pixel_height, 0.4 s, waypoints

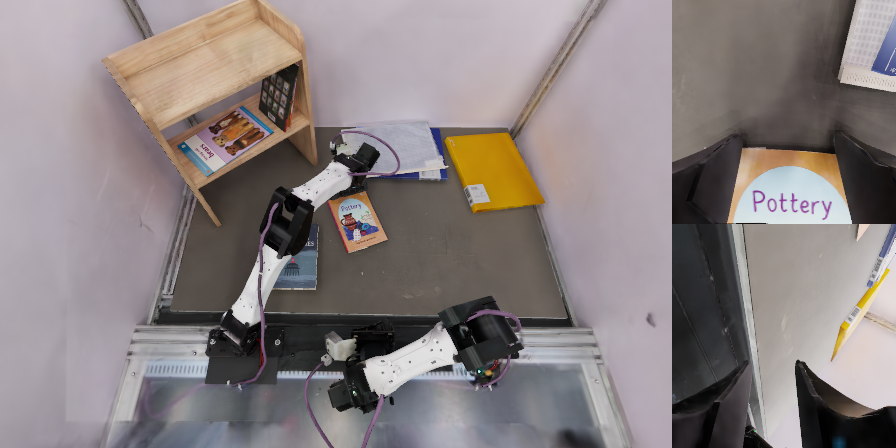R 105 871 182, 3 62 78, -1 -78 62, 31. L 9 920 630, -20 82 53, 94 2 33, 68. Camera 938, -2 88 48, 100 2 0

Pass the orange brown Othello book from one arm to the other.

R385327067500500500501 L352208012478510493501
